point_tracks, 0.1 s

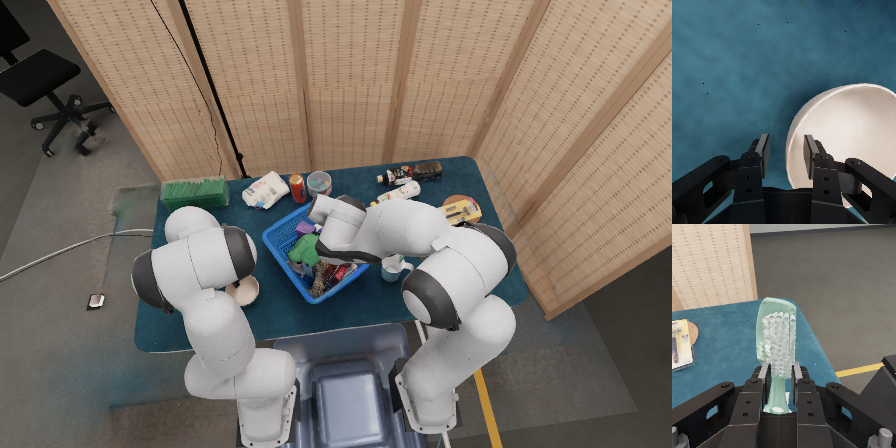R 208 73 1143, 84 38 39, -14 84 -52, 18. L -369 204 1294, 17 67 73, 72 41 -55, 31. Camera 1248, -2 -53 -85
0: (371.3, 232.9, 1.097)
1: (401.9, 241.8, 1.153)
2: (401.4, 252.4, 1.134)
10: (219.2, 261.0, 1.207)
11: (236.9, 284.4, 1.280)
12: (228.9, 277.4, 1.308)

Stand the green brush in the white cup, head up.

0: (369.8, 237.9, 1.123)
1: (399.6, 248.7, 1.176)
2: (399.3, 254.2, 1.165)
10: (216.7, 258.1, 1.194)
11: (235.2, 282.2, 1.266)
12: (226.4, 274.5, 1.297)
